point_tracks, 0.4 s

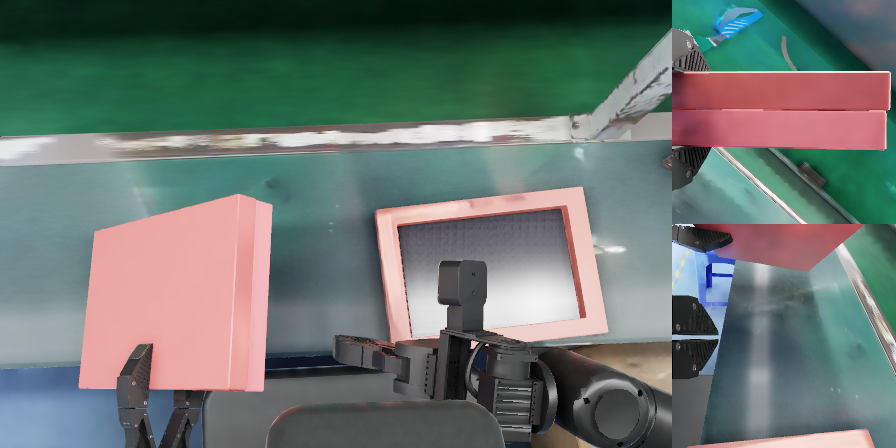R 10 156 896, -66 -2 75, 75 5 66, 4. L -209 157 866, 2 -97 24, 67 19 72, 51. Camera 1034, 0 -19 -98
0: (414.2, 363.3, 0.805)
1: (336.9, 347.8, 0.888)
2: (350.8, 346.6, 0.904)
10: (157.1, 455.6, 0.837)
11: (188.8, 354.3, 0.891)
12: (140.0, 350.7, 0.840)

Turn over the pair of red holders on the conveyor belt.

0: (414.3, 363.2, 0.805)
1: (336.6, 347.9, 0.888)
2: (351.3, 346.6, 0.904)
10: (165.2, 463.9, 0.874)
11: (178.3, 364.8, 0.926)
12: (157.5, 364.5, 0.871)
